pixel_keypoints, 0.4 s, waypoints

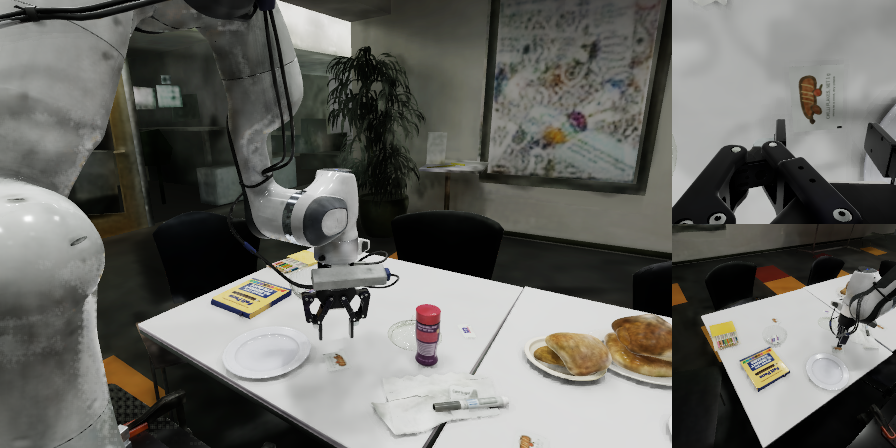R 0 234 820, 0 97 24, -99 4 -16, 62. Camera 509, -3 -96 -28

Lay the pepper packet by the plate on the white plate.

R499590476518666483482674478
